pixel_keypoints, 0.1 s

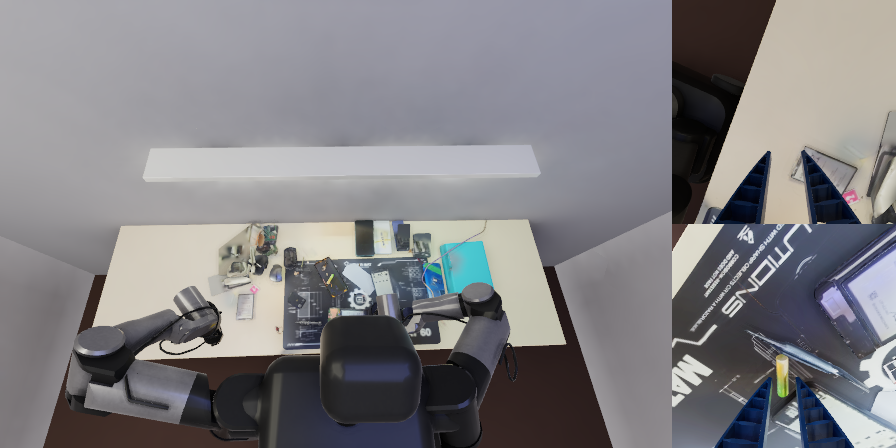R 191 351 1219, 10 29 95, -76 -60 26, 21. L -409 360 1089, -17 48 86, -45 -81 37, 26. Camera 1272, 2 -42 -91

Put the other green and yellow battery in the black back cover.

R551635503555644502544630504 L375645500379646502383668498
